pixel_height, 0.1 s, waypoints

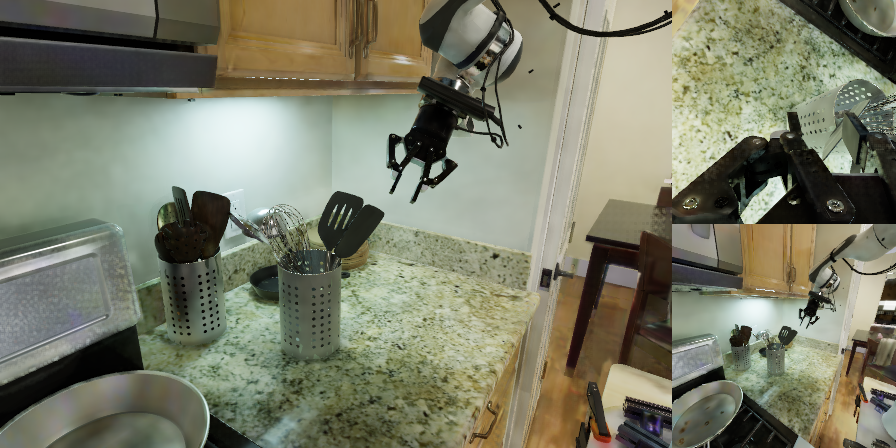R 125 183 737, -42 78 -46, -91 -38 18, 37. Camera 493, 0 32 95, 100 -1 0

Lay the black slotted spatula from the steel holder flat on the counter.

R396185316484523501499
